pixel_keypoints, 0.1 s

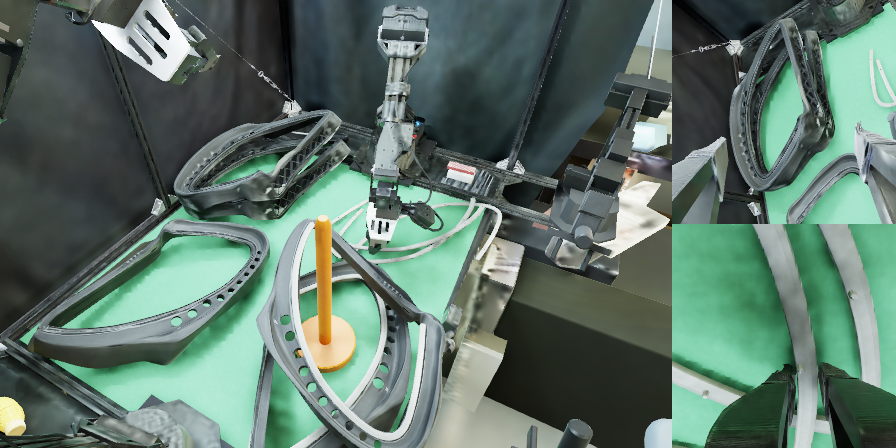R 85 56 976, -1 73 68, -15 68 -72, 11. L -172 -218 491, 30 -22 93, 68 73 -4, 67. Camera 723, 1 -73 -68

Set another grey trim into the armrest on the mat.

R540472491537527488536536496 L273185500380264500329182500
